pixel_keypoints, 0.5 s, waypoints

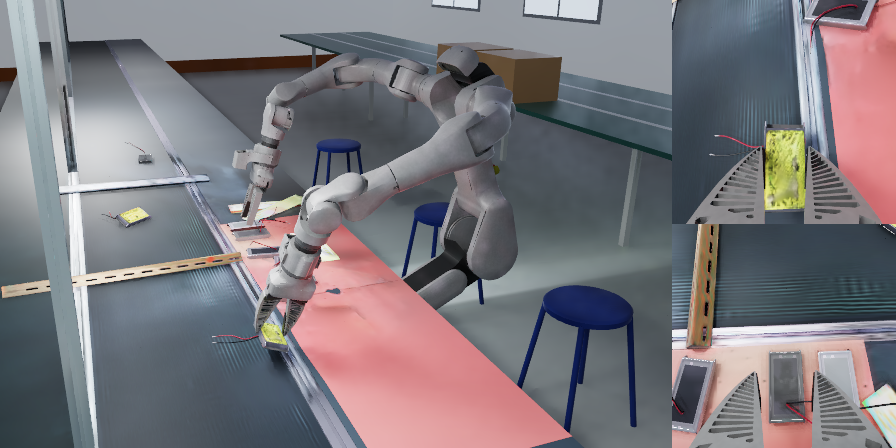R -282 -22 2233, -30 93 22, -32 -31 89, 71. L -144 231 1571, -34 79 51, 92 16 37, 54. Camera 815, 0 -94 -34

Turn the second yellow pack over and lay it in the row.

R423437500415497498409482502 L453588496449649494423645497
